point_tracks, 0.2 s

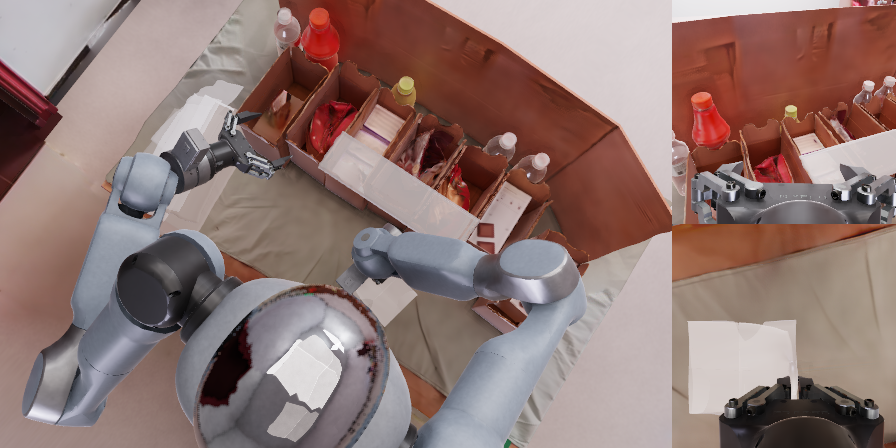R 79 111 1439, 0 18 98, -68 -72 14, 8. L -115 -174 1171, 67 -36 65, 58 80 -15, 103. Camera 1472, 0 -19 -98
0: (371.6, 264.3, 1.321)
1: (373.0, 274.4, 1.437)
2: (364.8, 265.8, 1.441)
10: (228.9, 152.1, 1.093)
11: (294.9, 159.7, 1.162)
12: (259.5, 110.4, 1.180)

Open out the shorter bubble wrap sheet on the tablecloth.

0: (370.0, 264.6, 1.336)
1: (370.2, 273.4, 1.453)
2: (364.6, 267.4, 1.456)
